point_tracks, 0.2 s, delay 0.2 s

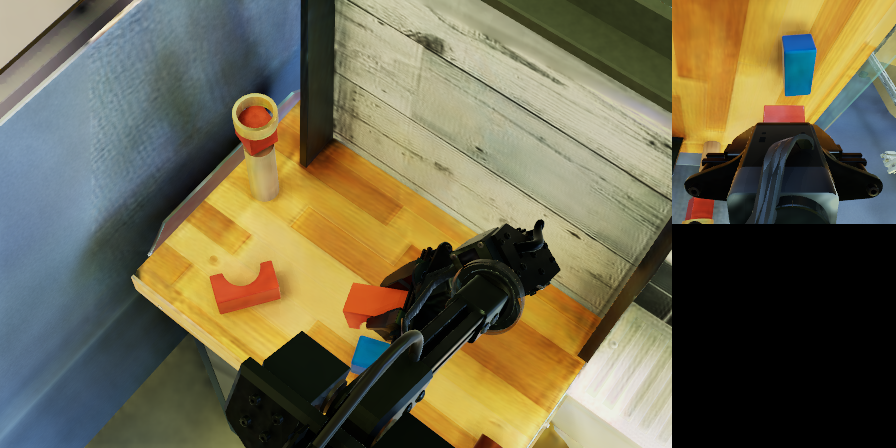R 47 71 801, -55 28 78, -32 80 -51, 30. Camera 843, 0 -45 -89
0: (487.7, 274.6, 0.707)
1: (400.1, 283.9, 0.814)
2: (383.0, 333.1, 0.789)

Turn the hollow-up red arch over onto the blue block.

0: (517.8, 348.5, 0.736)
1: (403.0, 336.5, 0.823)
2: (396.6, 357.5, 0.814)
